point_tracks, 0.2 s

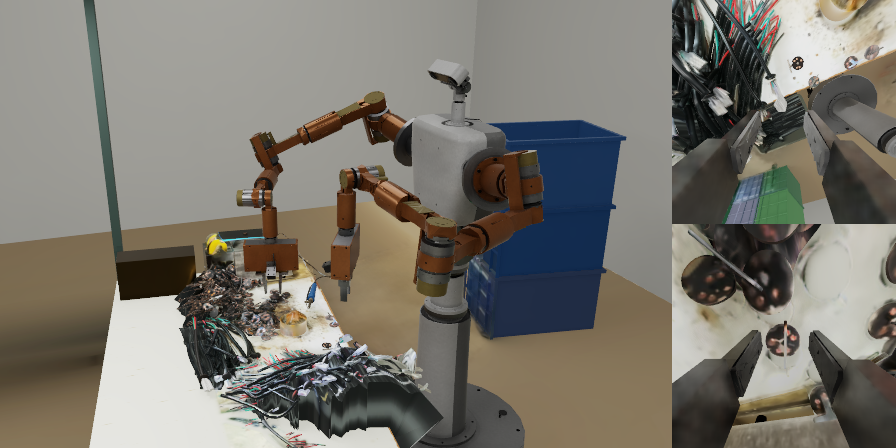R -186 192 1997, 1 94 34, -100 3 -3, 34. L 22 164 1620, -1 94 34, 17 -34 93, 33. Camera 878, 0 -94 -34
0: (271.2, 251.4, 1.956)
1: (282.2, 288.7, 1.998)
2: (263.9, 289.2, 1.996)
10: (346.0, 245.8, 1.579)
11: (347.1, 287.6, 1.644)
12: (343.6, 297.1, 1.596)

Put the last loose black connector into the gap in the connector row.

0: (271.2, 251.4, 1.956)
1: (282.1, 288.7, 1.998)
2: (263.9, 289.2, 1.996)
10: (346.0, 238.0, 1.543)
11: (346.6, 281.2, 1.608)
12: (343.2, 290.4, 1.560)
